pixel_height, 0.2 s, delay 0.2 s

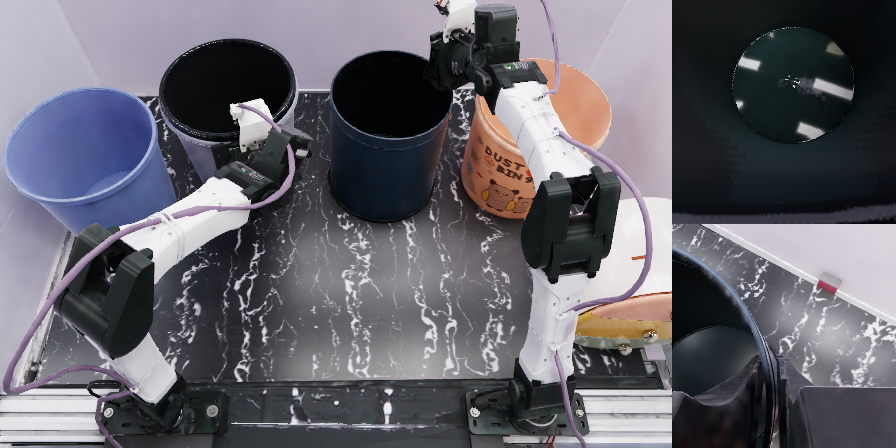R 177 709 758, -46 46 76, 86 0 51, 8. L -153 786 584, -35 48 80, 93 5 37, 87. Camera 958, 0 86 51, 100 0 0

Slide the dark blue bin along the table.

R420084278501492501492 L250133184505505497500
